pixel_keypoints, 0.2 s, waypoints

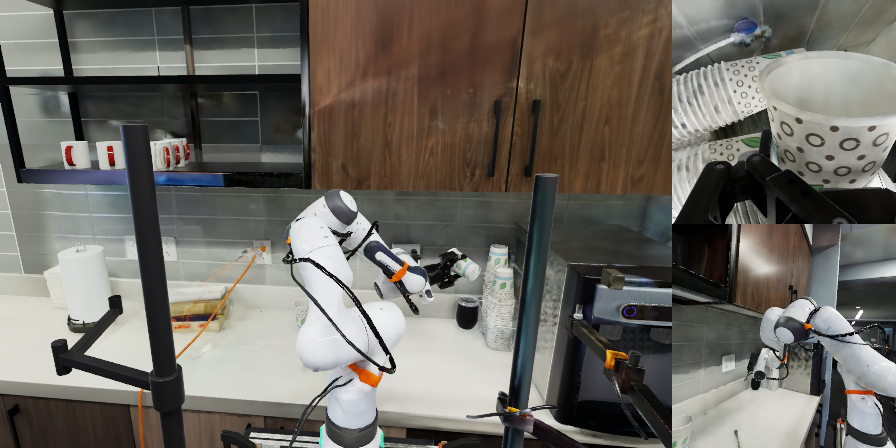R 466 150 1451, 93 -23 27, -7 -86 -51, 77. Camera 827, 0 -97 -26

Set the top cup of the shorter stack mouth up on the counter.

R593588513617589521626572509
